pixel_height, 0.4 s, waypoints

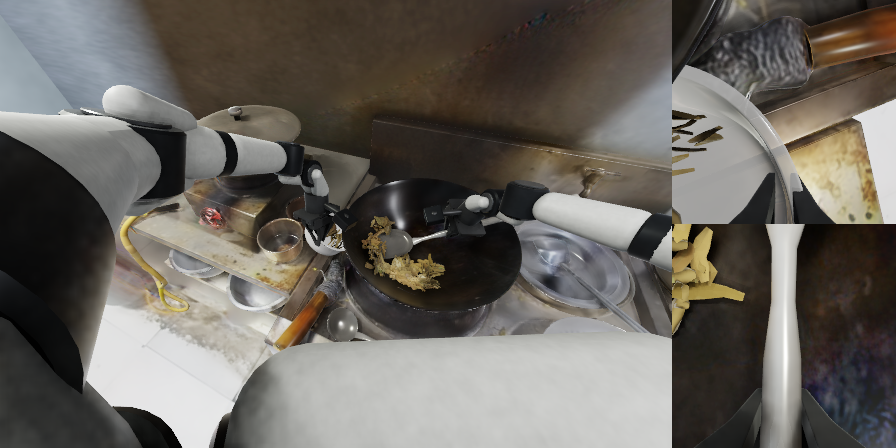R 297 533 458, -14 96 22, -5 -23 97, 15. L -60 503 412, -2 94 -34, -65 -27 -71, 7. Base. Camera 678, -2 73 68, 100 3 0

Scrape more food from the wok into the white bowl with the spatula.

R443233147499499506485 L319241175500500500493
